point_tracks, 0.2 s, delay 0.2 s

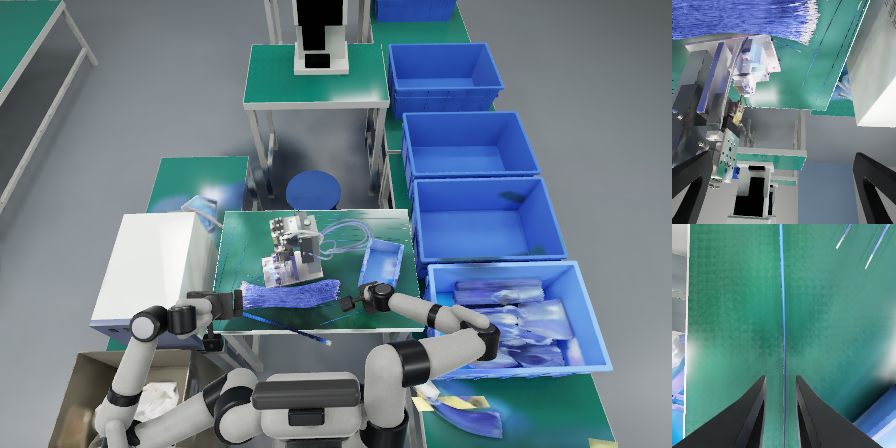R 120 286 1299, 0 53 85, -27 -81 51, 18. L -300 198 997, 2 -3 100, -100 4 3, 89. Camera 1288, 0 -53 -85
0: (373.6, 293.4, 1.198)
1: (372.5, 311.6, 1.289)
2: (369.0, 301.4, 1.309)
10: (206.7, 310.4, 0.878)
11: (203.1, 299.2, 0.999)
12: (243.7, 297.8, 0.996)

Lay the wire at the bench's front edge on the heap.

0: (373.5, 293.9, 1.207)
1: (372.4, 312.1, 1.299)
2: (368.8, 301.5, 1.319)
